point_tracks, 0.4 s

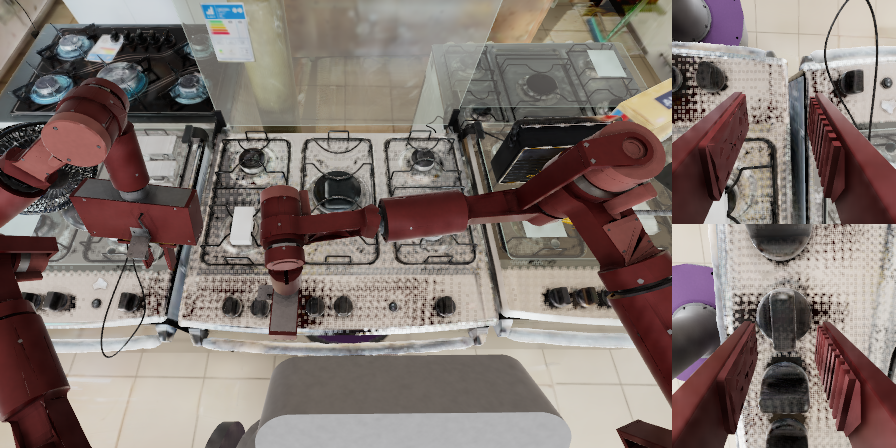R -99 161 694, -12 40 91, 2 -92 40, 30. L -315 65 599, -14 70 70, -99 -10 -10, 31. Camera 756, 0 -46 -89
0: (287.3, 289.0, 0.585)
1: (287.3, 314.0, 0.684)
2: (289.2, 289.7, 0.704)
10: (142.5, 211.5, 0.516)
11: (145.1, 259.2, 0.597)
12: (175.0, 261.7, 0.602)

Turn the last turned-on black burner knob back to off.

0: (286.2, 292.7, 0.608)
1: (286.6, 316.4, 0.707)
2: (287.6, 293.3, 0.727)
10: (120.2, 198.2, 0.495)
11: (126.3, 249.2, 0.577)
12: (157.4, 251.9, 0.582)
